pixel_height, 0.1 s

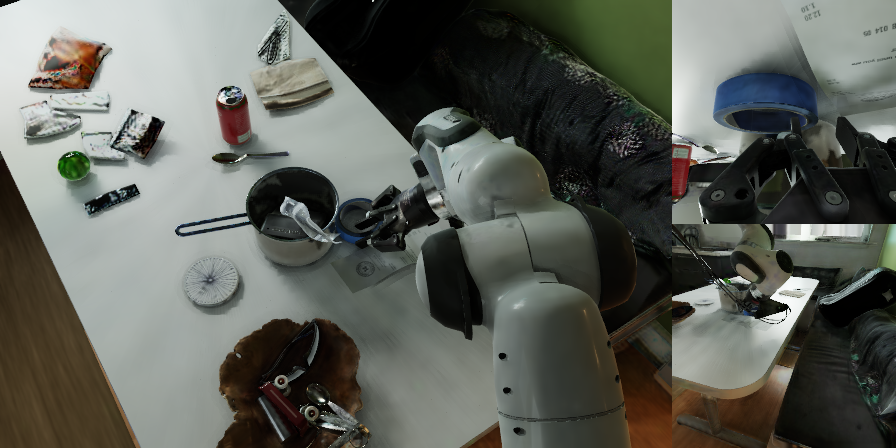R 47 1072 734, -75 66 -1, 0 -1 -100, 40. Camera 1106, 0 82 58, 100 0 0

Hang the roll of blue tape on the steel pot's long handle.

R360236023501501499501
